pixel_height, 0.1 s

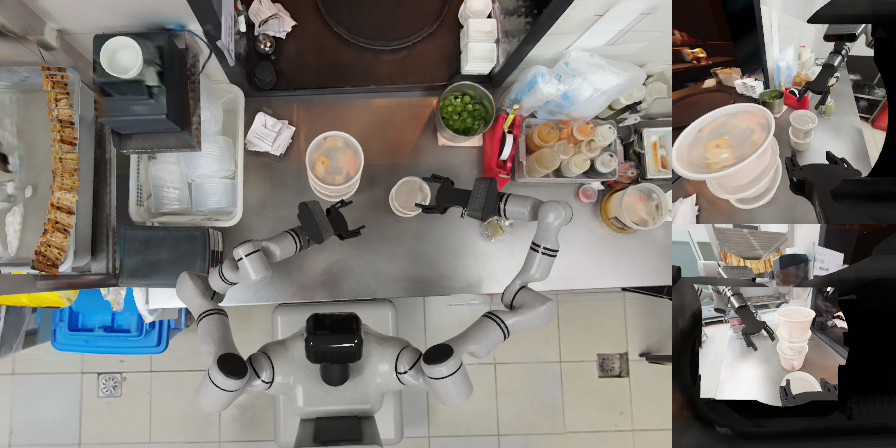R 232 1333 208, -78 59 23, 28 0 96, 62. L 52 1341 150, 70 62 35, 45 0 -90, 62. Camera 1537, 1 100 10, 100 -1 0

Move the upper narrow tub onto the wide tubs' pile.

R431196195500501498500 L367215188500501499500
